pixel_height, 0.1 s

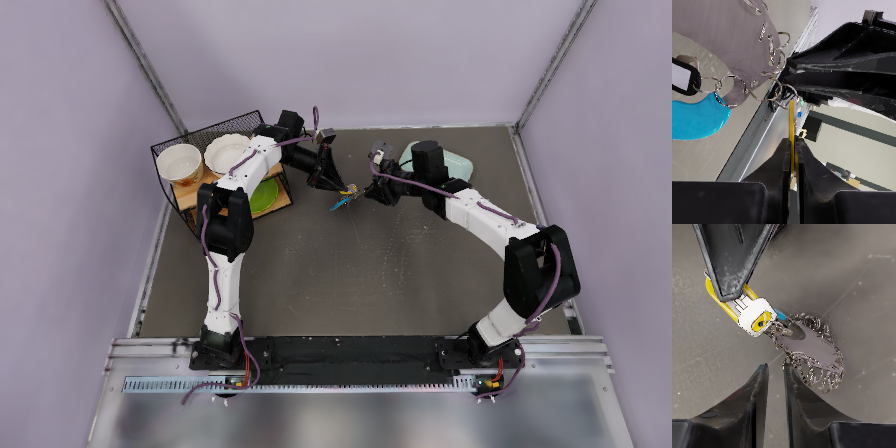R 61 784 535, -82 43 38, 42 1 91, 13. L -6 769 540, 91 39 -16, 39 -92 -5, 4. Camera 960, -3 87 49, 100 3 0

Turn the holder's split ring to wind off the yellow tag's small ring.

R369191176500500500501 L344187189501502500496
